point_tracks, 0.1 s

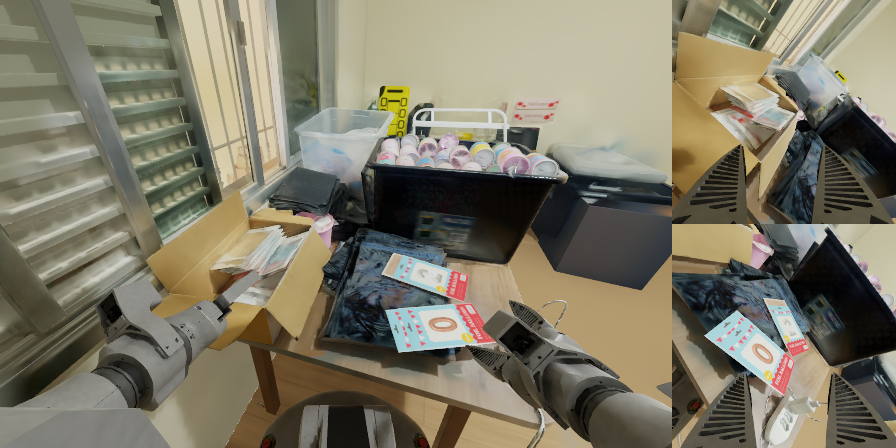R 295 196 507, 12 4 99, 67 -74 -5, 105. L -194 132 518, 13 -15 98, 76 -62 -19, 97. Base. Camera 649, 0 -86 -50
0: (532.3, 357.6, 0.388)
1: (470.7, 352.5, 0.510)
2: (517.6, 304.6, 0.503)
10: (194.2, 325.2, 0.401)
11: (256.1, 275.0, 0.507)
12: (213.9, 310.1, 0.530)
base: (0.000, 0.000, 0.000)

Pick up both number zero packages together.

0: (529.7, 365.2, 0.393)
1: (472.4, 356.2, 0.518)
2: (515.7, 307.7, 0.506)
10: (200.0, 320.6, 0.404)
11: (259.7, 271.0, 0.509)
12: (222.5, 307.1, 0.533)
